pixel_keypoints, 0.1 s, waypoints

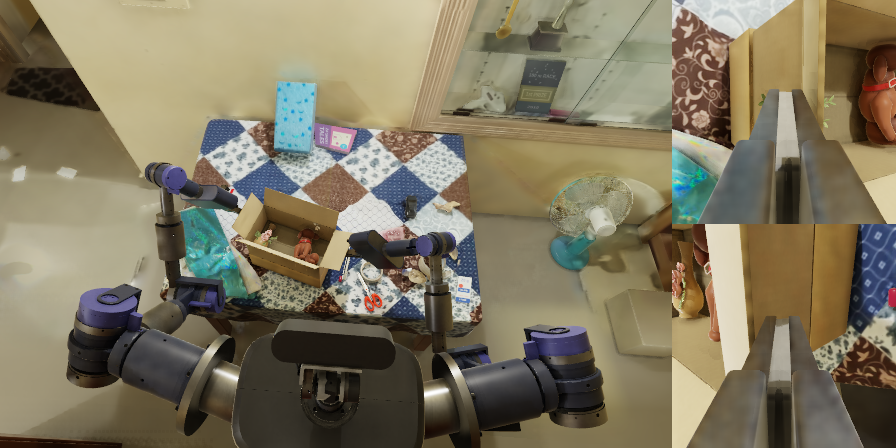R 39 94 1303, -63 12 77, 68 57 47, 0. L -312 -41 1328, 51 30 81, 84 5 -55, 0. Camera 1391, 2 -49 -87

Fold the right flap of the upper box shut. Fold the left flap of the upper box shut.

R519517473494524480499530479 L390468489420487486416487487
